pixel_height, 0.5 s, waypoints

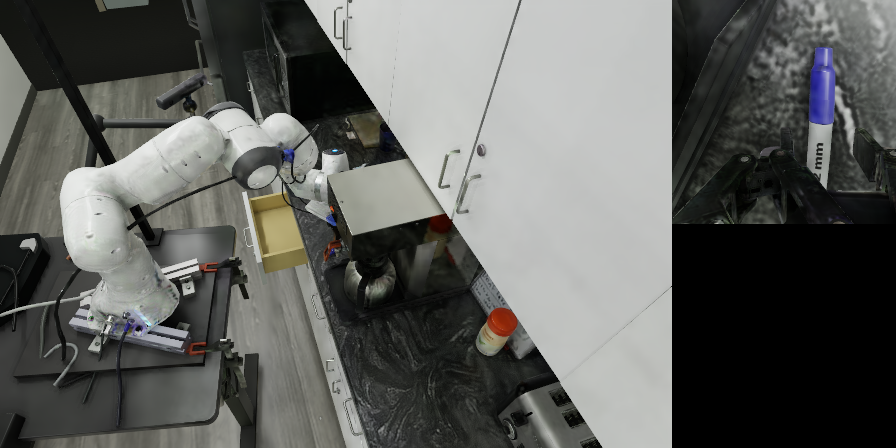R 20 1119 917, 7 97 -22, -69 21 69, 49. Camera 1162, 0 75 66, 100 0 0

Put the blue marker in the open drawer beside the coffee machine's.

R342245006500497500500
